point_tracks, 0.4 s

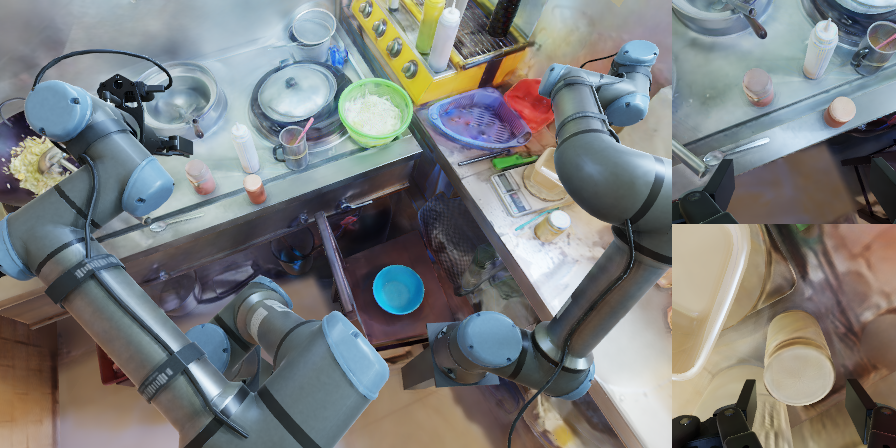R 744 -233 1111, 20 49 85, 26 -86 44, 62. L -354 -146 787, 0 -1 100, 100 -3 0, 88. Camera 999, -1 -46 -89
0: (605.2, 114.9, 1.010)
1: (589.4, 155.7, 1.093)
2: (588.3, 134.4, 1.129)
10: (135.4, 141.8, 0.667)
11: (191.8, 153.0, 0.787)
12: (140.2, 154.5, 0.787)

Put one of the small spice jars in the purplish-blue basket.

0: (602.3, 120.2, 1.027)
1: (587.0, 160.1, 1.110)
2: (586.0, 139.0, 1.147)
